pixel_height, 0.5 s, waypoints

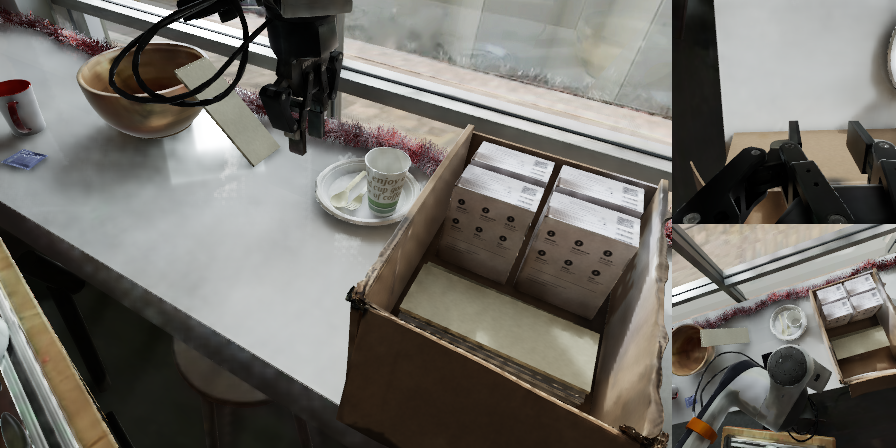R -29 306 496, 1 100 0, 50 -1 87, 40. Camera 603, 2 68 74, 100 -2 0

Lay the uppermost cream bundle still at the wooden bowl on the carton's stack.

R302133300501502502501
